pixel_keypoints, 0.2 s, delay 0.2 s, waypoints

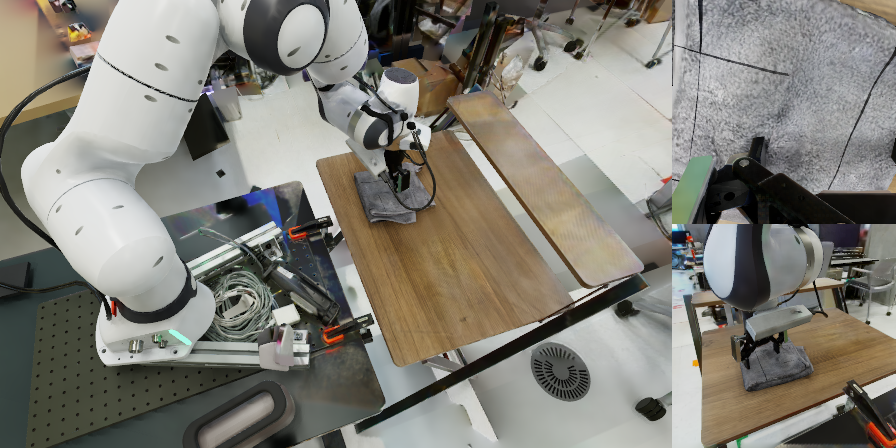R 142 -112 1076, 3 57 82, -50 -70 50, 88. Camera 833, 0 -57 -82

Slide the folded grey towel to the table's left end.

R548367545556431542534398538
